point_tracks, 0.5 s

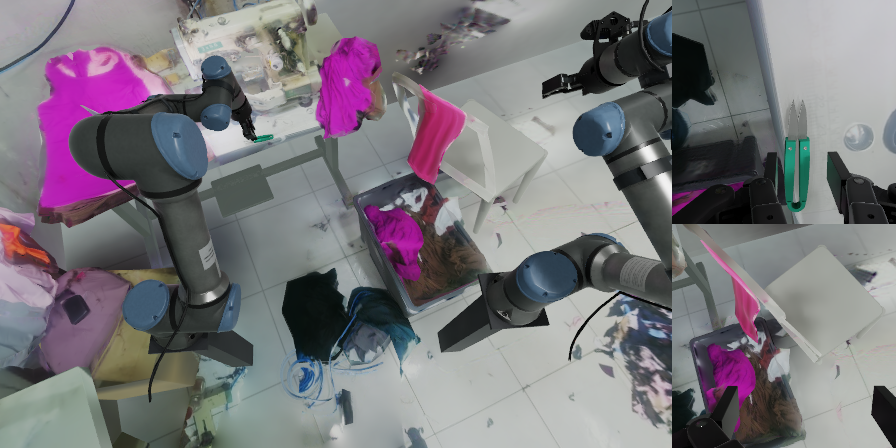R 528 -305 894, -1 -4 100, 100 -8 1, 88. L -287 -313 1326, 13 36 92, -25 -89 38, 36. Camera 1093, -2 -43 -90
0: (598.8, 74.8, 0.774)
1: (540.0, 94.8, 0.894)
2: (585.9, 91.1, 0.895)
10: (240.2, 111.1, 1.215)
11: (251.4, 126.7, 1.336)
12: (254.1, 139.7, 1.315)

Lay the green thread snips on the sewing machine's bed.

10: (242.4, 116.7, 1.237)
11: (253.4, 131.6, 1.359)
12: (255.9, 144.5, 1.337)
